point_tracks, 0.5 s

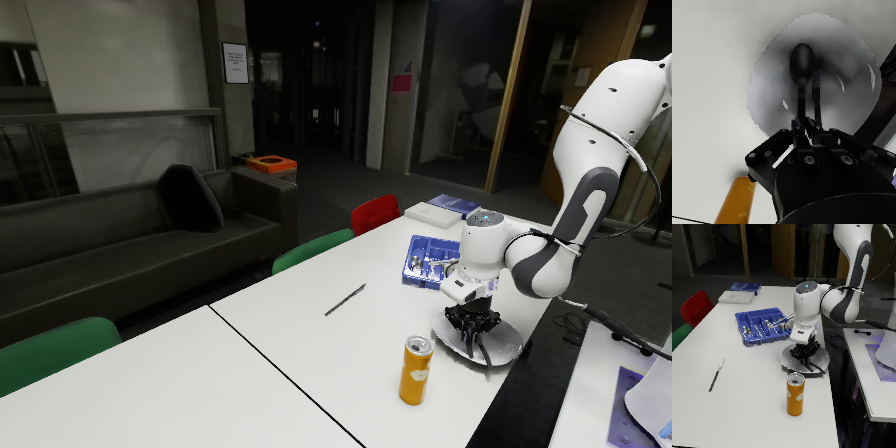R 337 289 845, 9 88 46, 96 4 -27, 13. Camera 638, 3 -92 -40
0: (473.7, 301.1, 0.789)
1: (461.8, 336.9, 0.849)
2: (475.8, 338.7, 0.840)

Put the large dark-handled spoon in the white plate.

0: (473.7, 301.5, 0.790)
1: (459.3, 336.9, 0.851)
2: (478.7, 339.3, 0.839)
